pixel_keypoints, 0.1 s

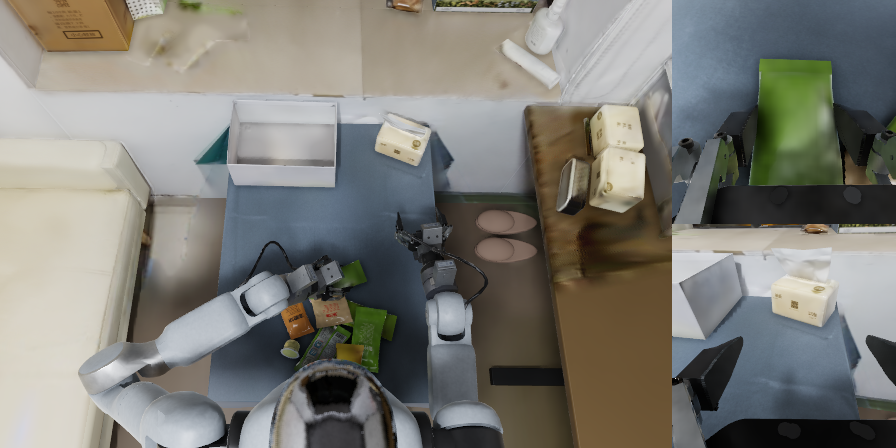R 207 -35 1281, -14 -79 59, 99 -12 7, 98. L 28 142 1337, 63 -5 77, 41 86 -29, 60. Camera 1307, 2 -36 -93

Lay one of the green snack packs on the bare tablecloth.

L480583497513583502506565493
